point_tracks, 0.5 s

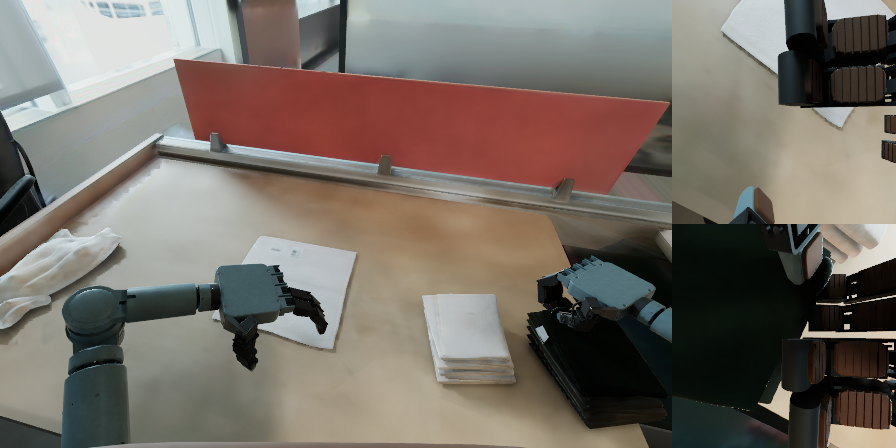R 468 188 683, -2 82 57, -1 57 -82, 7, tips -72 -83 98, -70 -103 106, -45 -104 98, -14 -82 62, 5 -92 53. L -116 213 581, -21 85 49, 67 -24 70, 124, tips -80 54 119, -108 193 102, -84 206 97, -12 82 61, 8 92 53. Base. Camera 677, 2 -76 -65
0: (580.9, 270.5, 0.615)
1: (551.7, 307.2, 0.694)
2: (558.8, 317.4, 0.672)
3: (-0.072, -0.083, 0.098)
4: (-0.070, -0.103, 0.106)
5: (-0.045, -0.104, 0.098)
6: (-0.014, -0.082, 0.062)
7: (0.005, -0.092, 0.053)
10: (280.2, 291.9, 0.523)
11: (302.0, 322.9, 0.632)
12: (236.9, 362.5, 0.531)
13: (-0.080, 0.054, 0.119)
14: (-0.108, 0.193, 0.102)
15: (-0.084, 0.206, 0.097)
16: (-0.012, 0.082, 0.061)
17: (0.008, 0.092, 0.053)
base: (0.000, 0.000, 0.000)

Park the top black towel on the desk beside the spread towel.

0: (616.1, 251.9, 0.568)
1: (572.9, 293.7, 0.645)
2: (579.7, 302.2, 0.626)
4: (-0.071, -0.103, 0.106)
5: (-0.045, -0.104, 0.099)
